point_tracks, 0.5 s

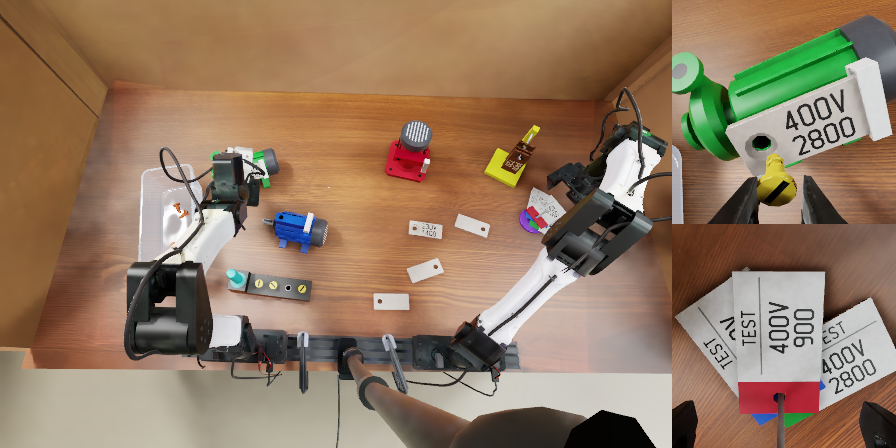R 566 -58 918, -1 36 93, 50 81 -31, 79. L -242 -105 917, -16 -36 92, 98 7 20, 19. Camera 930, -1 -36 -93
0: (593.5, 178.0, 0.806)
1: (548.3, 185.6, 0.933)
2: (575.7, 216.8, 0.902)
10: (235.3, 196.2, 0.807)
11: (247.6, 182.8, 0.921)
12: (231.6, 181.3, 0.913)

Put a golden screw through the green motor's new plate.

0: (593.5, 178.0, 0.806)
1: (548.3, 185.4, 0.933)
2: (575.8, 216.8, 0.902)
10: (233.7, 195.0, 0.808)
11: (244.8, 181.5, 0.922)
12: (230.9, 180.3, 0.915)
